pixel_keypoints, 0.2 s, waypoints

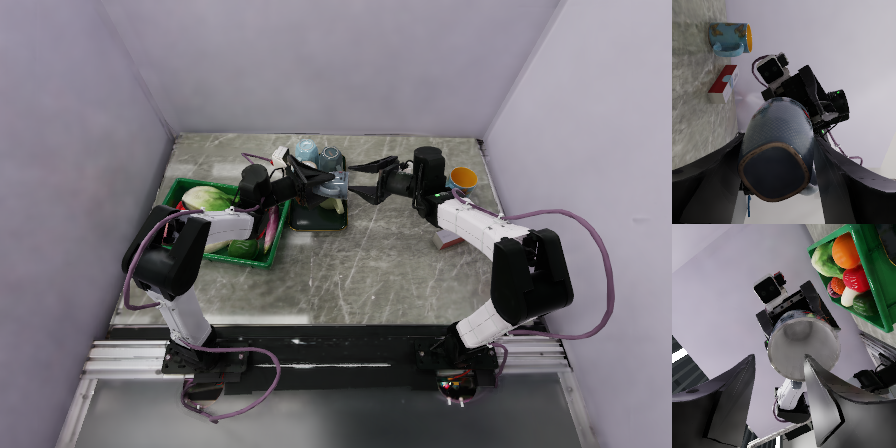R 46 -115 789, -83 -28 49, -2 89 46, 50. L -18 -102 806, 88 -40 27, 3 -53 -85, 65. Camera 863, 2 -51 -86

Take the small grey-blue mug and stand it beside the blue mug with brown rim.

R551439505509400504507443509 L450466500493431524493448480
